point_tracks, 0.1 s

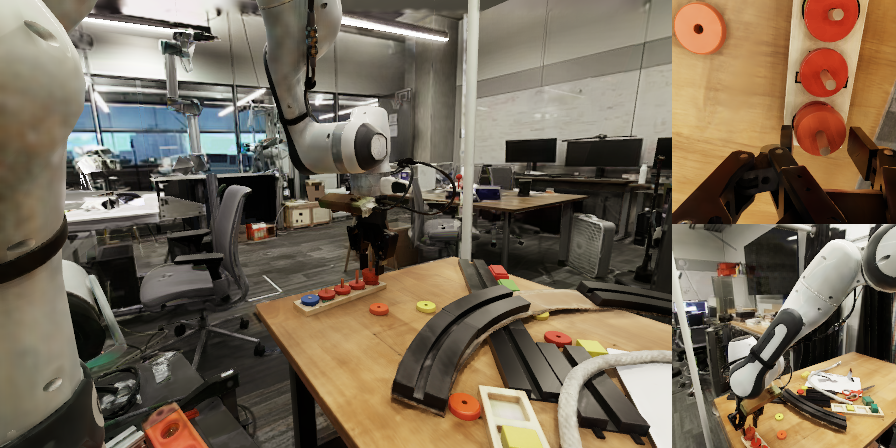R 81 100 755, 3 98 20, -63 -14 76, 42. Camera 305, -3 -98 -21
0: (371.0, 216.1, 0.731)
1: (381.4, 271.4, 0.731)
2: (361.9, 264.9, 0.778)

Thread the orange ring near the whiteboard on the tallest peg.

0: (371.0, 216.3, 0.731)
1: (382.4, 271.8, 0.729)
2: (361.1, 264.7, 0.780)
